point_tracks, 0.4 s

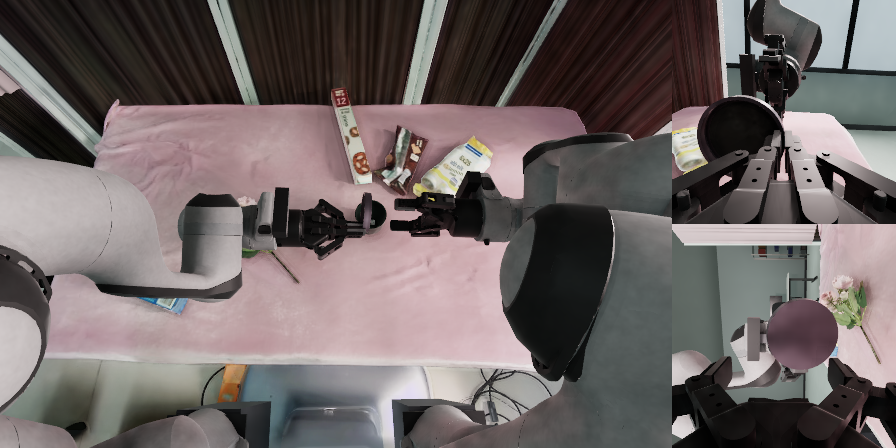R 116 -16 697, -100 -4 7, 5 42 90, 85. L 39 11 712, 100 3 6, 0 89 -45, 4. Camera 857, -3 -40 -91
0: (458.3, 217.9, 0.688)
1: (398.3, 202.8, 0.650)
2: (392.9, 226.8, 0.744)
10: (295.3, 228.3, 0.705)
11: (356.0, 235.2, 0.707)
12: (355.6, 224.4, 0.718)

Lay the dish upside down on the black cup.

0: (455.7, 220.5, 0.692)
1: (396.6, 206.5, 0.650)
2: (390.5, 229.4, 0.746)
10: (295.2, 222.6, 0.700)
11: (356.8, 225.4, 0.694)
12: (356.3, 215.8, 0.702)
